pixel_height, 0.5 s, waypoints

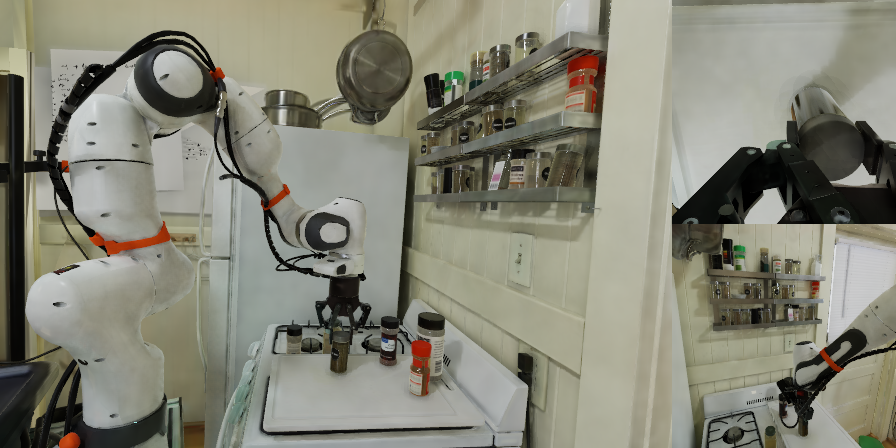R 31 338 796, -1 100 -3, 100 1 9, 44. Camera 484, 0 7 100, 100 -6 0

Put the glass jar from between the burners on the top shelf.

R344339144503499499460
